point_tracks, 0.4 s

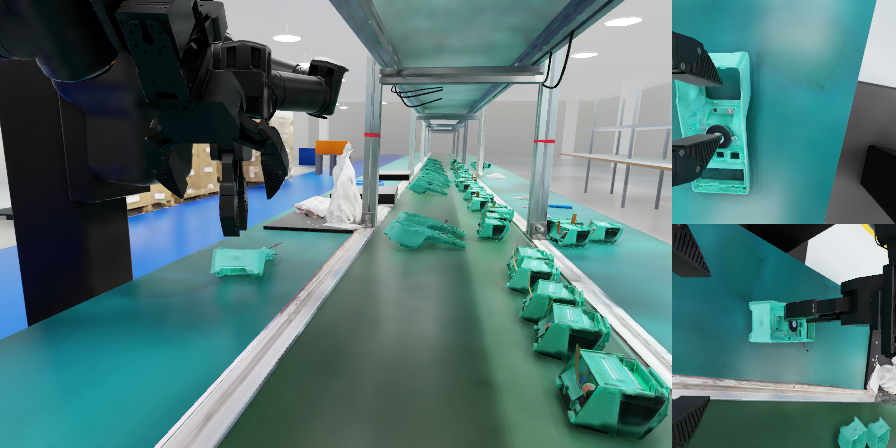R -142 -32 590, 1 64 77, 100 1 -2, 108. L -179 8 792, 0 98 19, 2 -19 98, 50. Camera 238, 0 -98 -18
0: (208.9, 127.3, 0.497)
1: (181.6, 199.6, 0.591)
2: (277.4, 200.4, 0.589)
10: (232.6, 160.5, 0.769)
11: (239.9, 224.6, 0.826)
12: (230.6, 232.5, 0.758)

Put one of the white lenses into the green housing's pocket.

0: (208.6, 127.3, 0.497)
1: (181.6, 199.6, 0.591)
2: (277.3, 200.4, 0.589)
10: (232.3, 146.3, 0.764)
11: (242.5, 210.3, 0.841)
12: (227.1, 220.7, 0.731)
